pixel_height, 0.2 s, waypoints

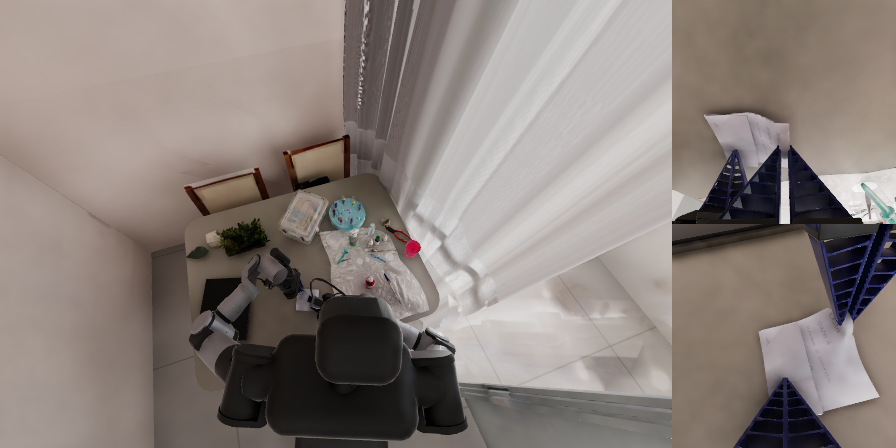R -114 1230 254, -75 63 18, 24 0 97, 0. L -158 1202 323, 26 97 -1, 6 0 100, 9. Camera 1239, -1 88 47, 100 1 0

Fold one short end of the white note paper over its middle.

R312307007499500499500 L301289043500500500491
